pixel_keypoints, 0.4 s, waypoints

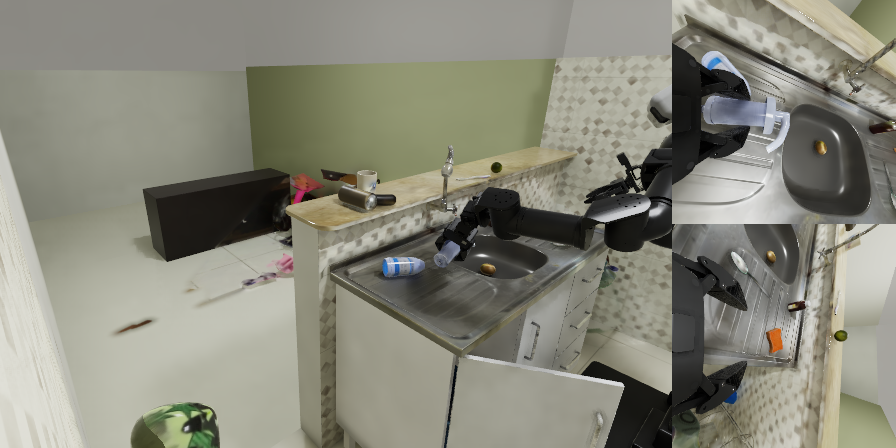R 1086 -104 1718, -67 36 64, 57 -30 76, 92. L 375 100 1313, -5 53 85, 79 54 -29, 49. Camera 1346, 0 -93 -36

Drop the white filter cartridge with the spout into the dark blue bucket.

L622513497614543503608537493
